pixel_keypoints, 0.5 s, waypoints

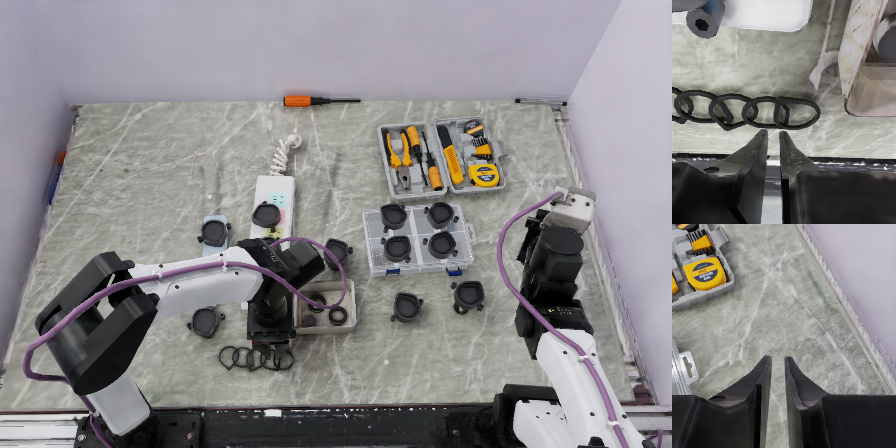R 359 12 942, 36 -61 70, 93 28 -23, 11. L -110 221 961, -3 52 85, 100 -1 4, 9. Camera 976, 1 -51 -86

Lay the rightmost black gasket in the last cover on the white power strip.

R700582500699508500714514501 L433657518449692516428693516
